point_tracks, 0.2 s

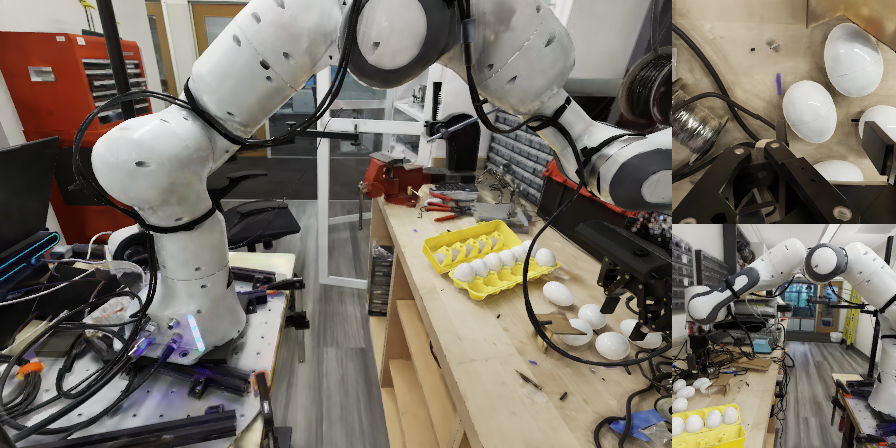R 502 173 571, -1 89 46, -4 -46 89, 59. Camera 467, 2 -90 -44
0: (652.7, 265.6, 0.516)
1: (641.6, 339.7, 0.536)
2: (604.3, 306.9, 0.606)

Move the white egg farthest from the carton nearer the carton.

0: (655.6, 266.1, 0.512)
1: (644.3, 341.5, 0.530)
2: (606.2, 308.8, 0.601)
